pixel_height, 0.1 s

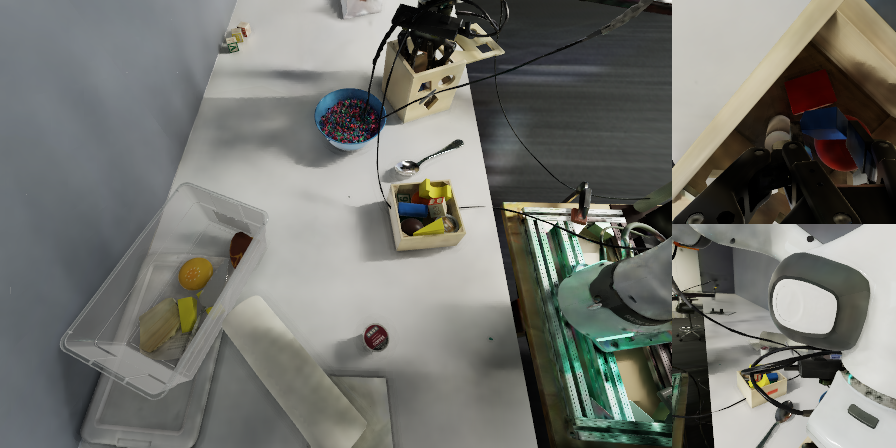R 199 542 698, -2 100 -8, -89 2 46, 38. Camera 627, -2 89 45, 100 2 0

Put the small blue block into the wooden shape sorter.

R418078075502500501462
